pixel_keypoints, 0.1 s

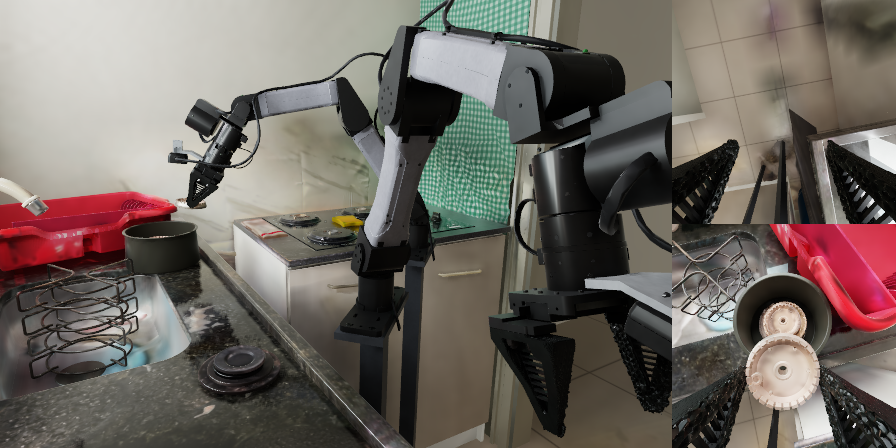R -337 -58 1065, -52 85 8, -23 -22 95, 72. L 201 136 339, 9 99 -8, -96 6 -28, 94. Camera 348, 0 -97 -23

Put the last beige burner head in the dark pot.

R367405495338473500342464487 L744532500700790498824750502
